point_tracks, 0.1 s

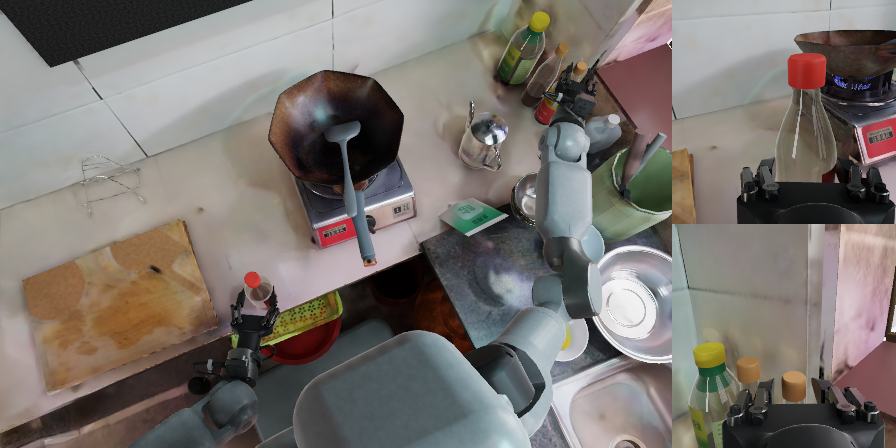R 631 -403 1281, 38 -74 55, 92 37 -13, 44. L -179 151 1164, 6 -75 66, 100 6 -2, 64. Camera 1312, 0 -33 -94
0: (574.7, 96.1, 1.215)
1: (567.8, 64.0, 1.285)
2: (592.3, 72.4, 1.277)
10: (250.6, 334.3, 1.085)
11: (277.4, 289.7, 1.163)
12: (241.8, 287.3, 1.165)

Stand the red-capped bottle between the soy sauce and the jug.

0: (575.7, 96.3, 1.208)
1: (568.7, 64.2, 1.279)
2: (593.4, 72.7, 1.270)
10: (250.6, 334.3, 1.085)
11: (268.8, 289.2, 1.163)
12: (250.5, 287.9, 1.164)
